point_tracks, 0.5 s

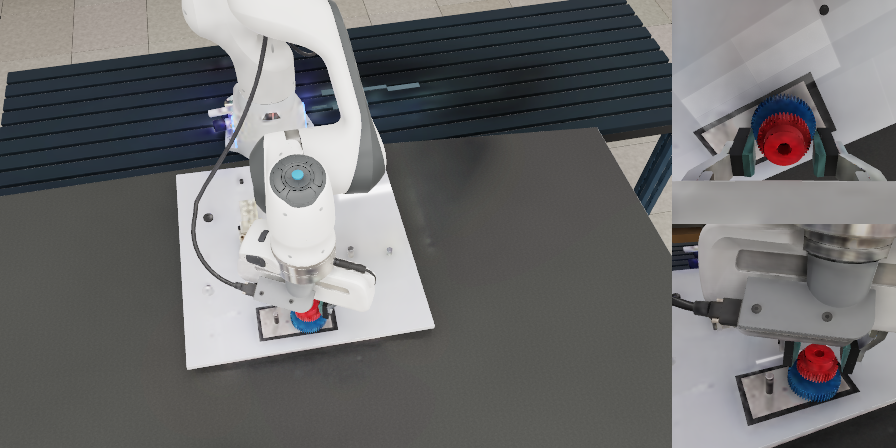R -43 126 1097, 1 60 80, 95 24 -19, 41. Camera 985, -1 -61 -80
0: (304.8, 262.2, 1.001)
1: (289.9, 300.5, 1.103)
2: (327.1, 310.8, 1.091)

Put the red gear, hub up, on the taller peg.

0: (305.0, 266.6, 1.010)
1: (302.5, 307.8, 1.108)
2: (314.6, 311.2, 1.104)
